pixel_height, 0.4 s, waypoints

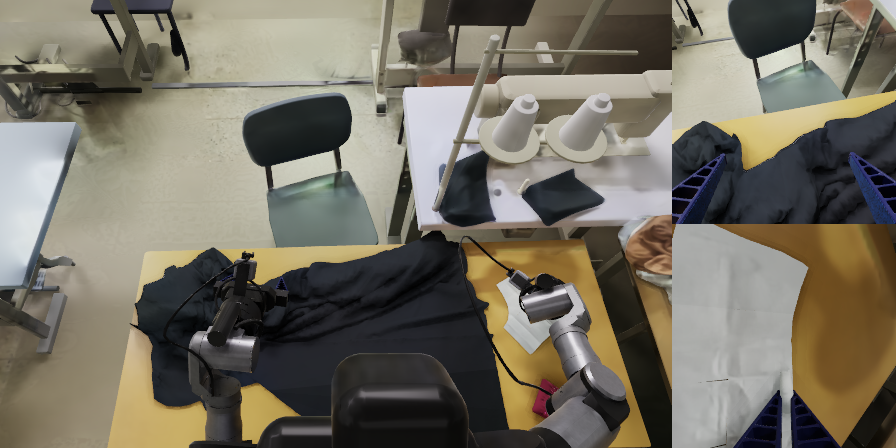R 594 1287 469, 29 87 40, 59 -49 64, 9. L -186 1062 438, 10 57 81, 99 2 -14, 103. Camera 1317, 0 88 48, 100 0 0

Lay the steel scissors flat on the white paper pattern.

R545295029501501501515
